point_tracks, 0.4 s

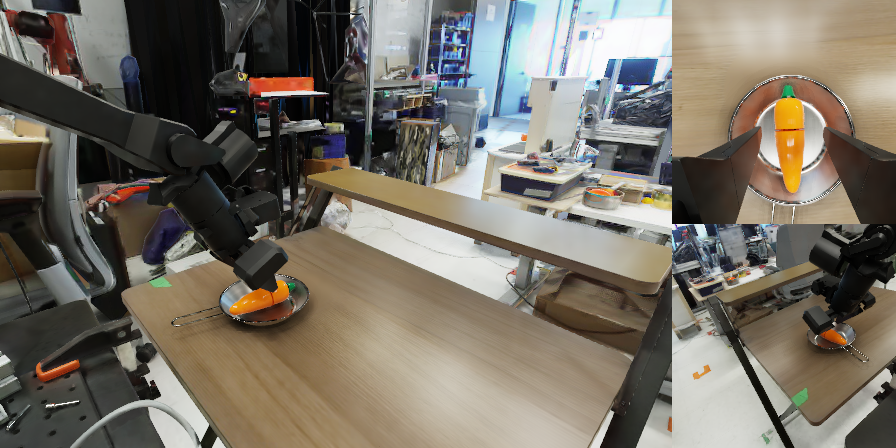R -114 82 587, 39 70 60, 63 28 -73, 55. Camera 349, 0 -93 -37
0: (216.1, 222.2, 0.515)
1: (249.7, 269.2, 0.614)
2: (273.7, 287.9, 0.559)

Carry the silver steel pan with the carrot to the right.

0: (214.6, 215.2, 0.512)
1: (248.7, 263.5, 0.611)
2: (272.7, 281.9, 0.555)
